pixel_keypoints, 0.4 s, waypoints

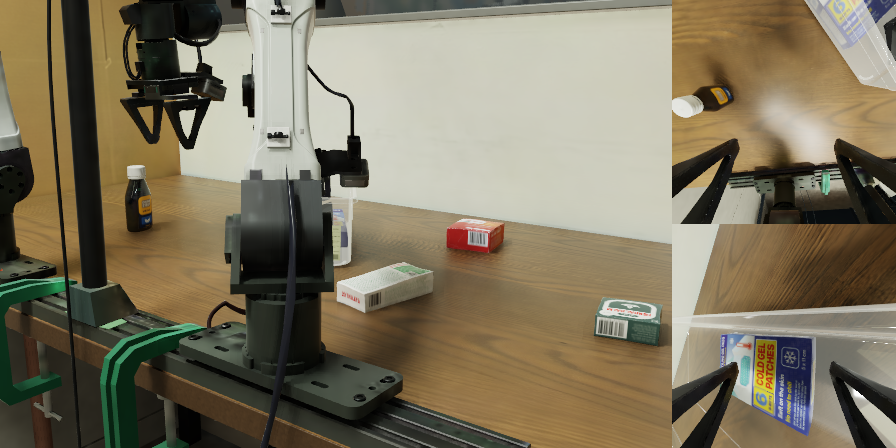R -17 -14 1054, 38 67 63, 4 67 -74, 95. L -252 -128 1011, 6 96 28, 70 16 -69, 95. Camera 271, 0 -97 -22

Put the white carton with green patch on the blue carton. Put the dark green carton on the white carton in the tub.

R460273453497328459499402457 L324252500355378500315370500
